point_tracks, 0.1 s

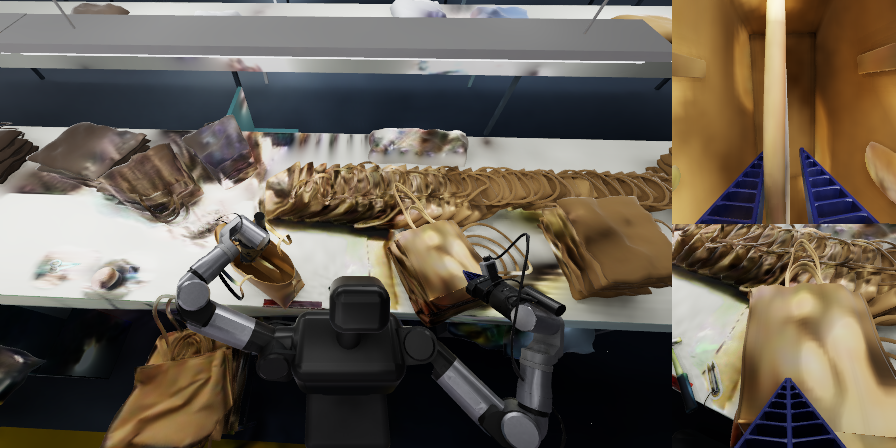R 460 172 983, -28 -35 89, 94 -31 18, 0. L -335 141 1161, -21 39 90, 57 -70 43, 31. Camera 1292, -1 -53 -85
0: (491.2, 291.2, 0.876)
1: (462.4, 273.1, 0.982)
2: (467.2, 271.2, 0.985)
10: (254.9, 248.7, 1.053)
11: (260.7, 252.9, 1.172)
12: (252.3, 261.9, 1.150)

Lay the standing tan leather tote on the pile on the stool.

10: (254.9, 249.1, 1.055)
11: (260.3, 253.6, 1.173)
12: (252.7, 261.9, 1.153)
